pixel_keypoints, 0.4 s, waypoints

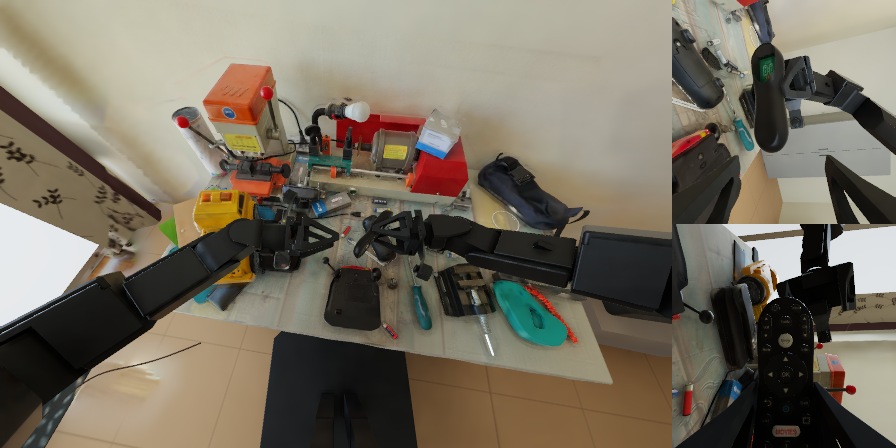R 95 22 489, -100 0 9, -7 -55 -83, 41. L -12 34 449, 99 6 16, 17 -29 -94, 66. Base. Camera 594, 1 -49 -87

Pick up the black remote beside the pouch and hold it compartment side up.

R604524525549523497555508509 L448530532507518512503539515 B500500500
